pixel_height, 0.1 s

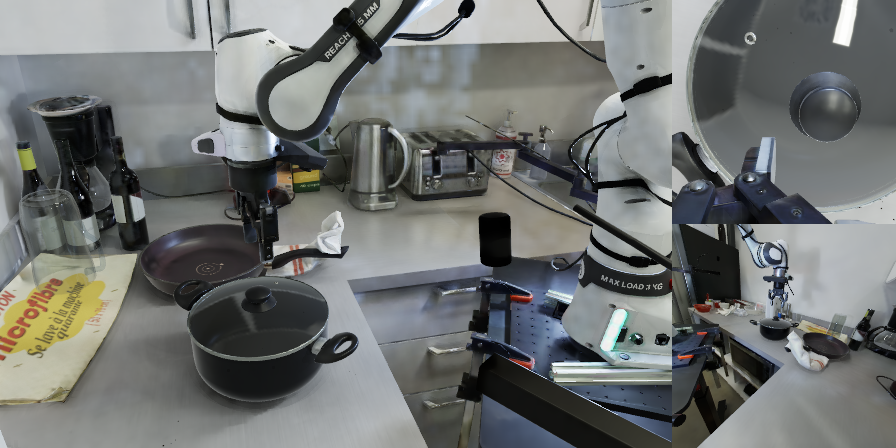R -130 396 752, 0 100 -1, 46 -1 -89, 77. Camera 631, 0 42 91, 100 0 0

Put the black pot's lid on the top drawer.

R258251233500500500501
